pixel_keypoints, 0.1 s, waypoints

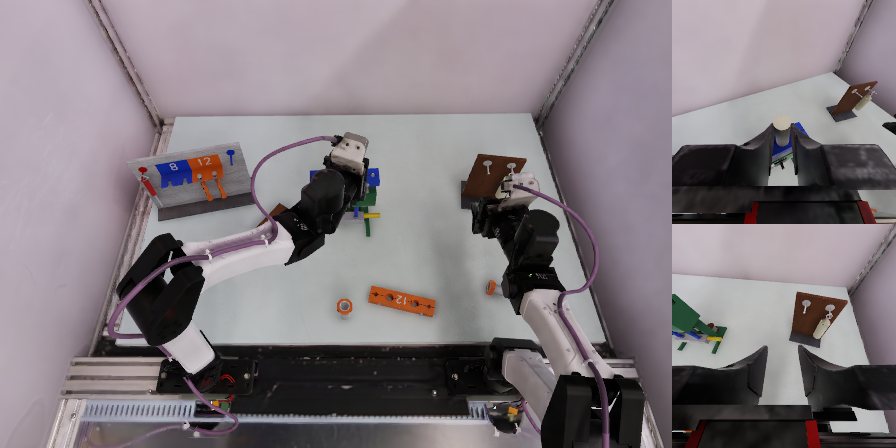R 326 -43 920, -13 -74 67, 99 -13 4, 48. L 48 -126 888, 39 -76 52, 92 33 -20, 23. Camera 960, -1 -51 -86

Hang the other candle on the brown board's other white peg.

R666527400604487393632459414 L500444426527380431518375426
